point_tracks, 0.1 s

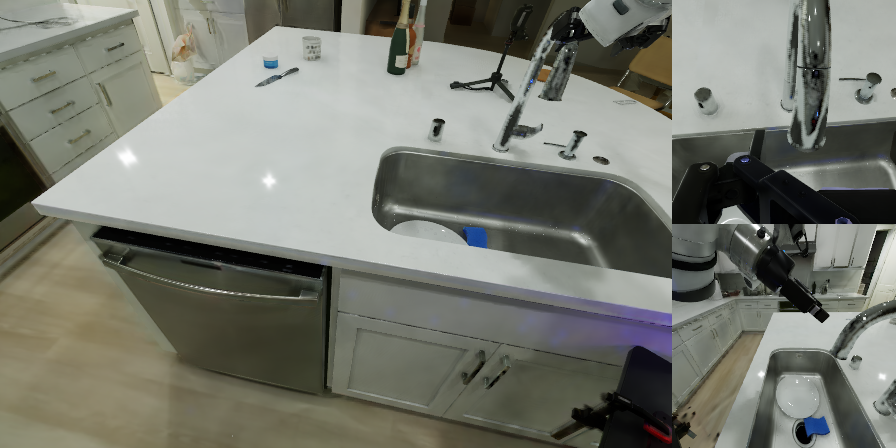R 469 -330 614, 22 -5 97, 96 21 -20, 89. Camera 525, 4 -73 -69
0: (625.4, 12.6, 0.497)
1: (552.8, 46.7, 0.625)
2: (616.6, 52.8, 0.603)

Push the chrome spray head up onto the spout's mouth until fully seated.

0: (624.2, 11.2, 0.498)
1: (552.2, 45.3, 0.626)
2: (615.9, 51.2, 0.604)
